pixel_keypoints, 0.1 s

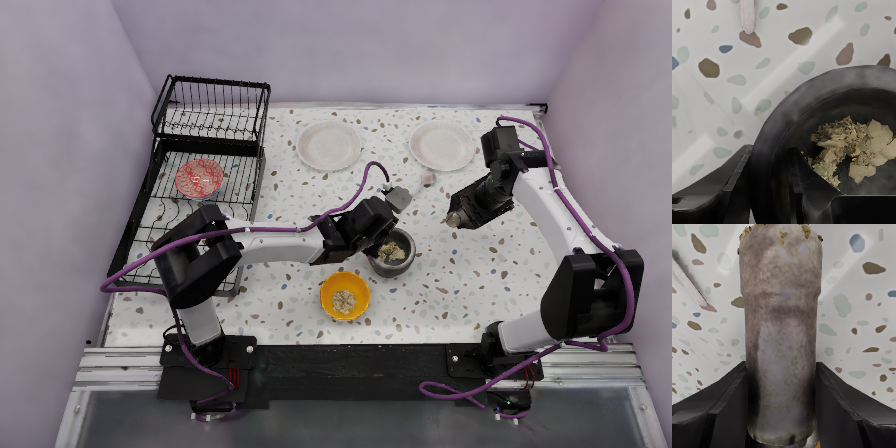R 272 -14 937, -4 25 97, 50 84 -20, 35. L 97 27 970, 50 -19 85, 75 58 -31, 19. Camera 942, 1 -49 -87

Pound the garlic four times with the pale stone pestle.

R633473543625481535631491542 L519535500547522503540514497
